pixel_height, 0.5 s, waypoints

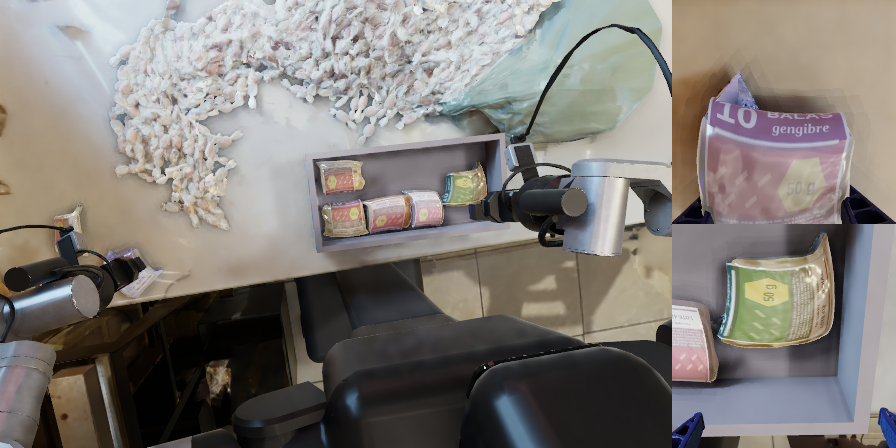R 388 772 -56, 0 100 0, 99 0 12, 94. L -362 892 -204, 1 100 0, 86 -1 51, 63. Camera 914, 9 99 -12, 100 -9 0

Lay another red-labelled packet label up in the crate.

R561196152500501500509 L137273113500500501459
